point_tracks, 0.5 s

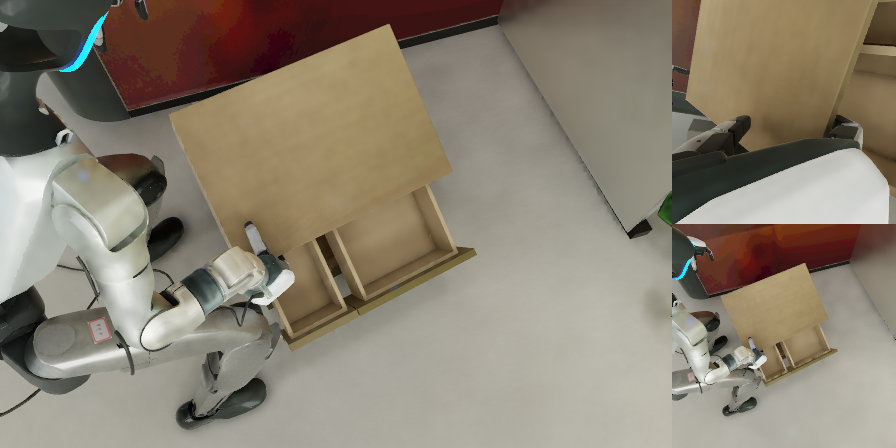R -140 29 1098, -22 -71 66, 41 55 73, 88, tips -14 91 181, -10 189 173, -18 119 111, -38 113 100, -60 114 95. L -397 -360 1075, 10 64 76, 46 -71 54, 99, tips -3 71 183, -7 188 180, 3 113 110, 24 115 104, 44 119 101. Camera 1346, -1 -44 -90
0: (271.7, 289.0, 1.019)
1: (247.2, 223.6, 1.059)
2: (276.2, 253.7, 1.138)
3: (-0.014, 0.091, 0.181)
4: (-0.010, 0.189, 0.173)
5: (-0.018, 0.119, 0.111)
6: (-0.038, 0.113, 0.100)
7: (-0.060, 0.114, 0.095)
10: (96.0, -32.8, 0.983)
11: (143.0, 14.2, 1.107)
12: (100.9, 47.8, 1.042)
13: (-0.003, 0.071, 0.183)
14: (-0.007, 0.188, 0.180)
15: (0.003, 0.113, 0.110)
16: (0.024, 0.115, 0.104)
17: (0.044, 0.119, 0.101)

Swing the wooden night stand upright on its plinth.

0: (275.4, 289.1, 1.022)
1: (253.0, 225.9, 1.066)
2: (277.8, 251.7, 1.135)
3: (-0.014, 0.090, 0.181)
4: (-0.010, 0.187, 0.174)
10: (95.9, -32.5, 0.984)
11: (143.0, 14.4, 1.107)
12: (100.9, 48.0, 1.043)
